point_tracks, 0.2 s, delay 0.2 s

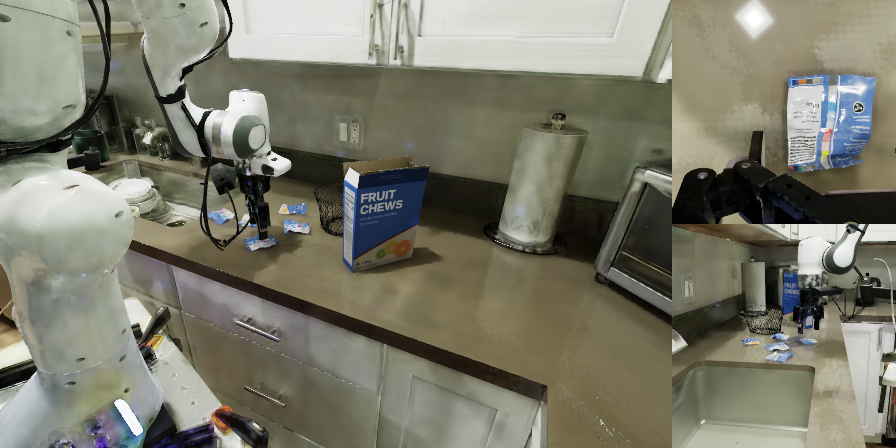R -202 19 951, -3 89 45, -43 -42 80, 88. Camera 498, 1 -89 -46
0: (255.2, 188.4, 0.897)
1: (264.2, 240.9, 0.908)
2: (253.4, 222.8, 0.994)

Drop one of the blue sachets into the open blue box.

0: (255.8, 189.8, 0.905)
1: (265.2, 241.7, 0.917)
2: (254.9, 223.7, 1.004)
